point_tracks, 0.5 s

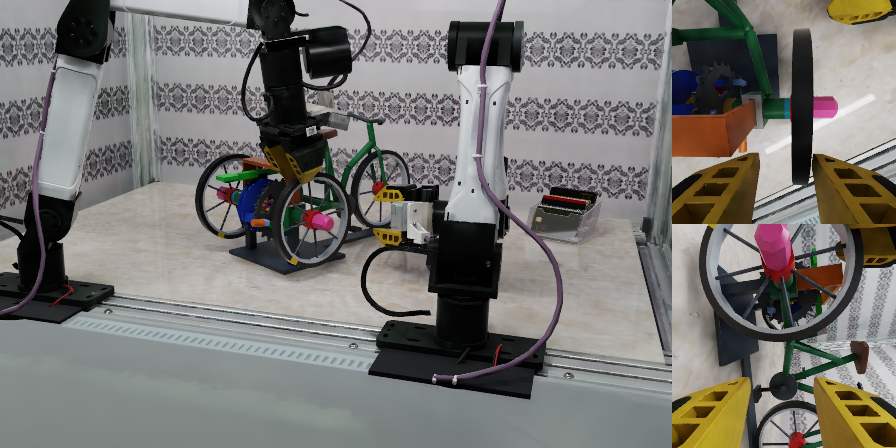R 72 -14 1218, -93 -6 37, 1 -99 -13, 43. L -61 -77 1148, 11 90 42, 66 26 -71, 33. Camera 398, 1 -96 -27
0: (454.2, 219.2, 1.174)
1: (380.2, 234.5, 1.222)
2: (380.9, 195.6, 1.214)
10: (284.8, 96.5, 1.098)
11: (306.7, 177.2, 1.129)
12: (284.9, 169.8, 1.167)

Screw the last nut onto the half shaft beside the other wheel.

0: (467.0, 220.6, 1.165)
1: (387.3, 232.1, 1.188)
2: (396.6, 202.8, 1.228)
10: (283.5, 80.2, 1.088)
11: (308.0, 161.8, 1.116)
12: (286.1, 156.0, 1.155)
